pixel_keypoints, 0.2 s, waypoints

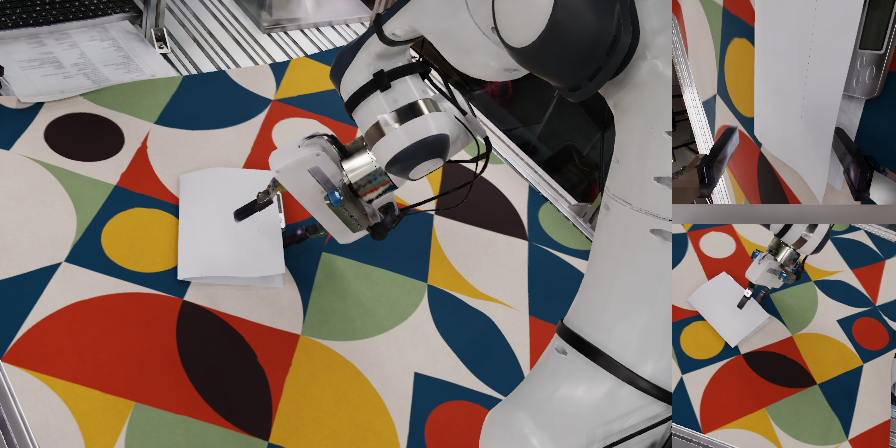R -106 8 1032, -85 48 23, 47 50 73, 81. Camera 793, 24 -69 -69

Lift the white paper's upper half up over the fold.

R481431481388468485433523487
